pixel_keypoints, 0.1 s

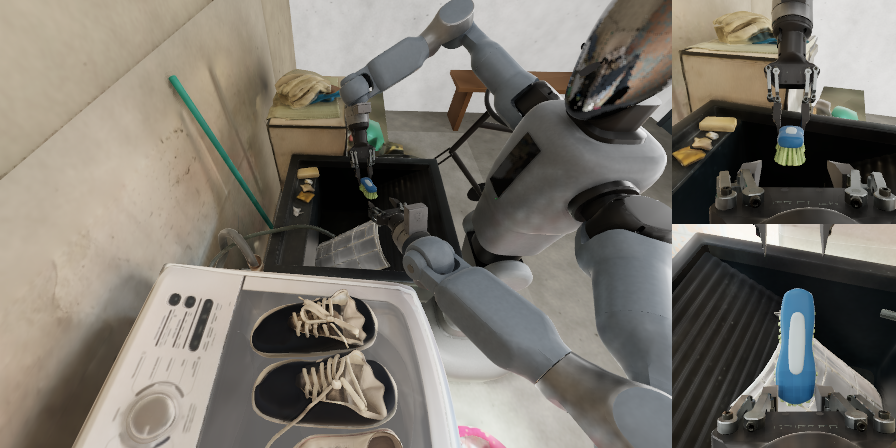R 100 -147 939, 14 97 22, -98 17 -14, 33. L 131 -68 810, -20 -48 85, 97 -18 13, 64. Camera 1015, 0 -62 -79

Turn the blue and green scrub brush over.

R525384500534435499523439501 L555486525552457521529463523
